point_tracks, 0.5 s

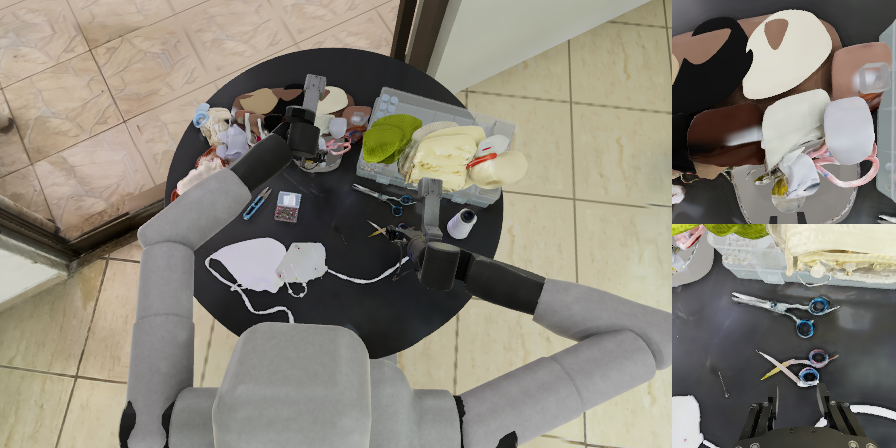R 151 16 1099, -14 -21 97, 97 15 18, 37. L -65 -162 1179, 2 8 100, 99 17 -3, 18. Camera 1147, 1 -30 -95
0: (417.4, 243.8, 0.983)
1: (389.6, 229.0, 1.094)
2: (413.0, 232.8, 1.104)
10: (306.0, 147.3, 1.059)
11: (317.3, 160.2, 1.178)
12: (302.3, 157.7, 1.179)

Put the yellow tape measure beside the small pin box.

0: (417.5, 243.7, 0.983)
1: (389.6, 229.0, 1.094)
2: (413.1, 232.8, 1.104)
10: (306.9, 147.5, 1.061)
11: (318.8, 160.5, 1.180)
12: (303.8, 158.2, 1.181)
